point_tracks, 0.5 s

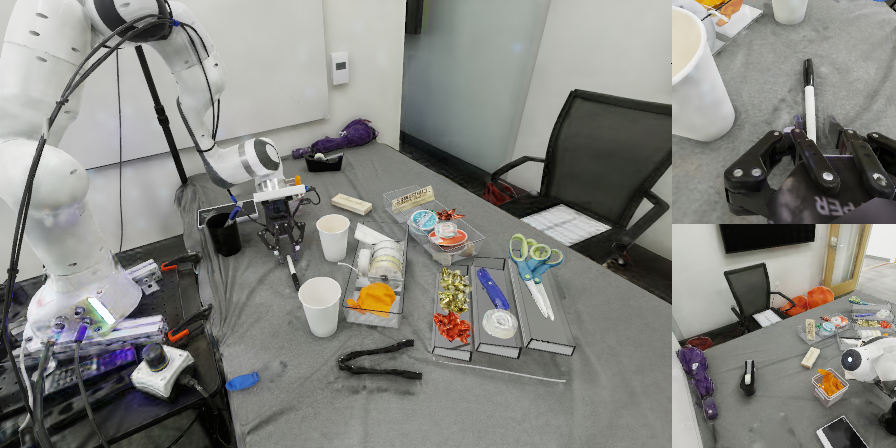R -130 93 945, 26 95 -19, -95 22 -23, 35. Camera 623, -6 -82 -57
0: (278.5, 216.7, 0.967)
1: (298.3, 255.7, 0.951)
2: (278.7, 260.5, 0.939)

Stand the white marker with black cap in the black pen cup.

0: (280.1, 213.6, 0.962)
1: (293.9, 254.3, 0.945)
2: (286.7, 256.1, 0.941)
